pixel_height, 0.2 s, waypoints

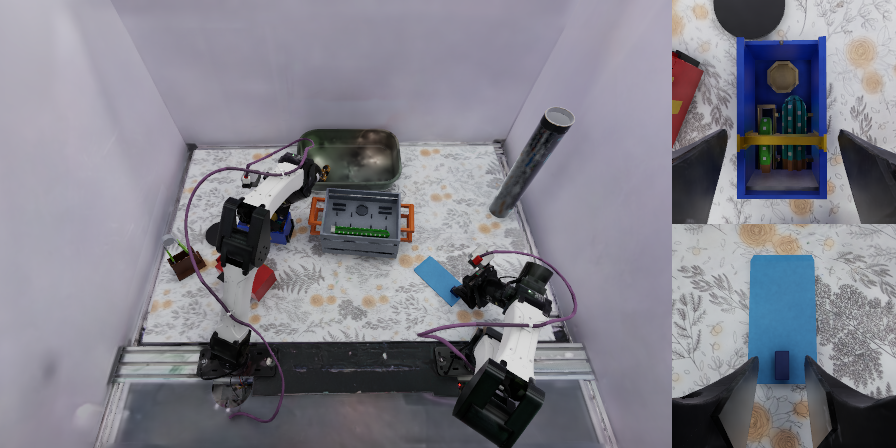R 323 906 380, -53 54 65, 78 0 63, 40. L -217 879 596, -75 64 14, 19 1 98, 93. Camera 975, -1 84 54, 100 1 0

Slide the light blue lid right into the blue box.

R462285069500500500501 L267215087500500499501
